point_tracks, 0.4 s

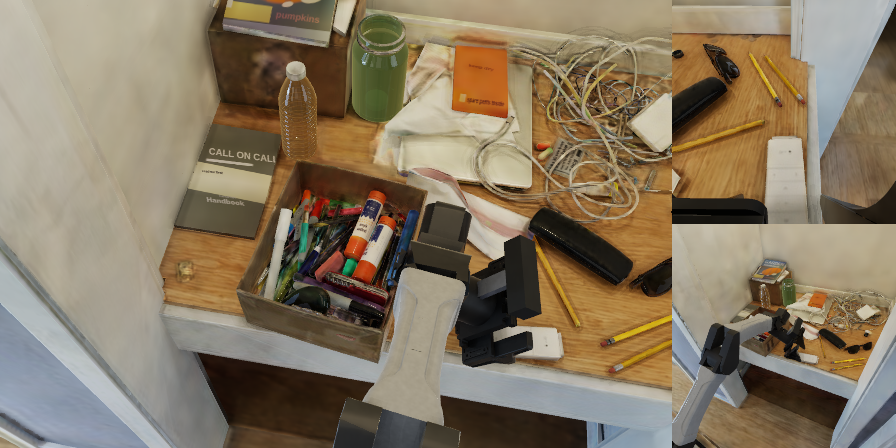R 229 147 842, 83 35 44, -9 85 -51, 74. Camera 816, 0 -54 -84
0: (437.3, 307.2, 0.789)
1: (502.6, 300.9, 0.866)
2: (506.4, 366.3, 0.818)

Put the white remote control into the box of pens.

0: (433.4, 311.7, 0.798)
1: (497.1, 306.7, 0.876)
2: (501.6, 370.7, 0.826)
